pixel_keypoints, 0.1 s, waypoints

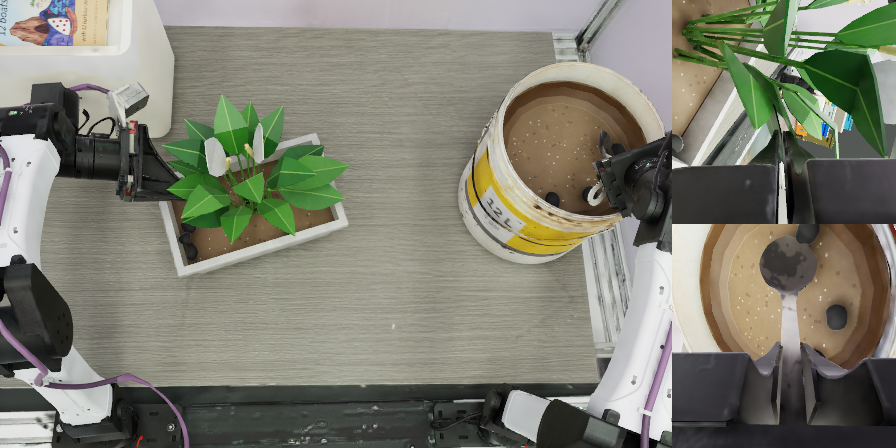R 376 -76 843, 23 -34 91, 43 88 22, 15. L -221 -50 877, 91 4 41, 41 -25 -88, 0. Camera 1054, 4 -31 -95

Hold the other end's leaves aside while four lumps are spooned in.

R765475522759420514764438510 L260440500349445500347451500
